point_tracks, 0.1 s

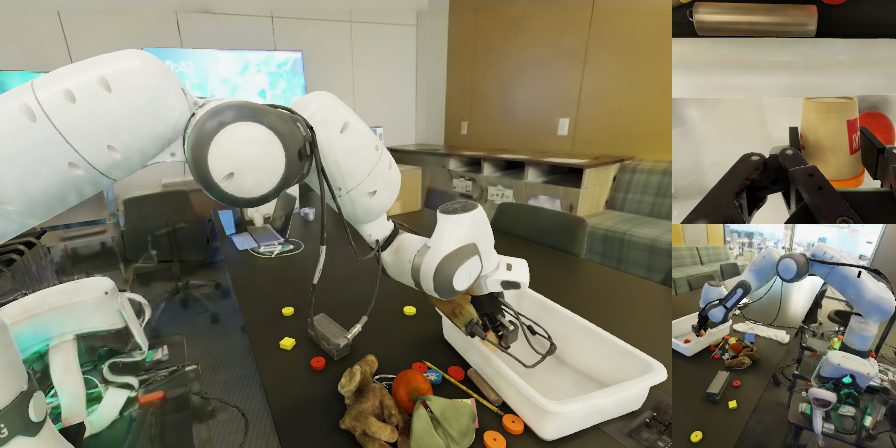R 352 252 725, 39 83 41, -29 -32 90, 43. Camera 552, -6 -95 -30
0: (485.1, 298.9, 0.676)
1: (506.8, 348.2, 0.697)
2: (486.1, 330.2, 0.753)

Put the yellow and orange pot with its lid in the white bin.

0: (487.6, 303.4, 0.691)
1: (505.1, 343.4, 0.731)
2: (497.9, 337.0, 0.752)
